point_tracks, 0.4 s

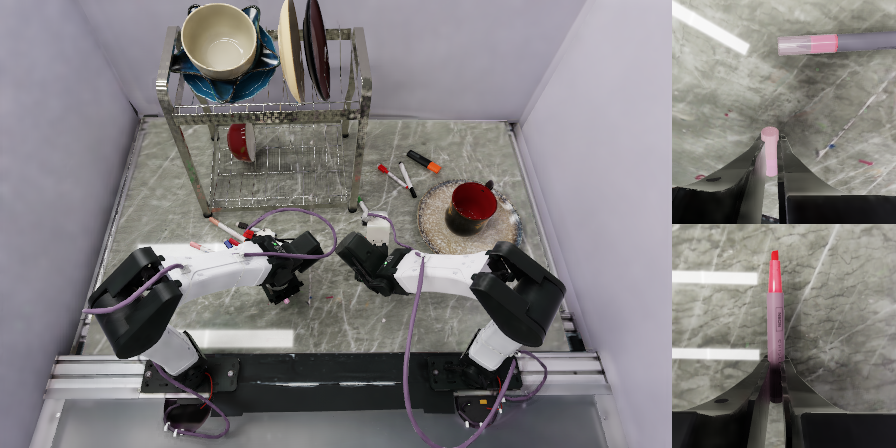R 76 98 1022, -4 -23 97, 100 -2 3, 10. L -125 160 970, -17 21 96, 85 -45 25, 11. Camera 956, 2 -50 -87
0: (373.1, 281.7, 0.905)
1: (360.9, 264.2, 1.021)
2: (373.2, 263.9, 1.022)
10: (285.1, 290.0, 0.854)
11: (288.1, 289.8, 0.974)
12: (276.4, 296.3, 0.966)

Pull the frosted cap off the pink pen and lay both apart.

0: (373.0, 281.2, 0.910)
1: (358.3, 262.5, 1.025)
2: (375.7, 262.3, 1.027)
10: (286.8, 291.8, 0.864)
11: (291.2, 290.9, 0.985)
12: (274.7, 300.0, 0.973)
